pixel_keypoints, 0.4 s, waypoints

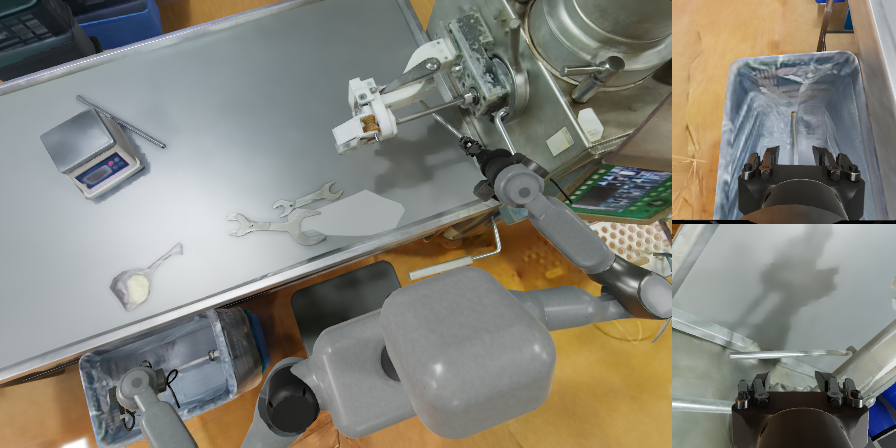R 394 -235 1008, 0 -50 87, -86 -44 -25, 62. L -596 500 1083, -42 37 83, -34 -91 23, 49. Camera 1212, 0 -25 -97

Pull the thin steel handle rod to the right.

done
